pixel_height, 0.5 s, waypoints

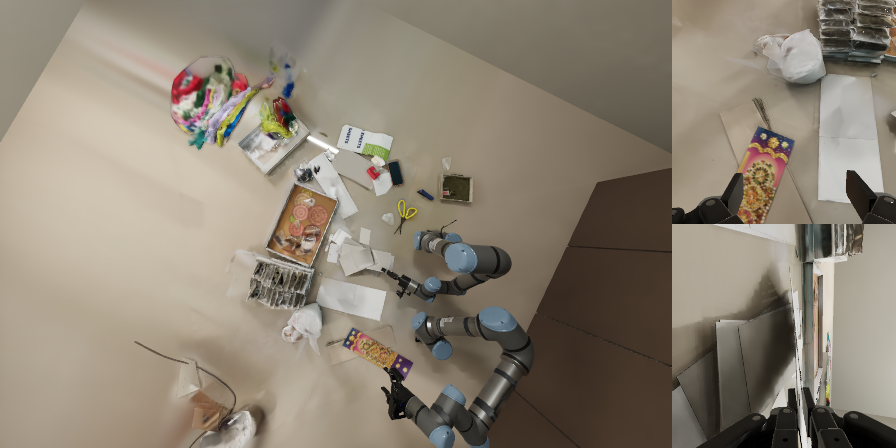R 302 1347 -234, -83 30 46, -27 -95 15, 9. L 221 1011 -676, -48 88 7, 13 -1 99, 88. Camera 1434, 0 100 4, 100 0 0

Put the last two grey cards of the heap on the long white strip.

R383269046493500487511
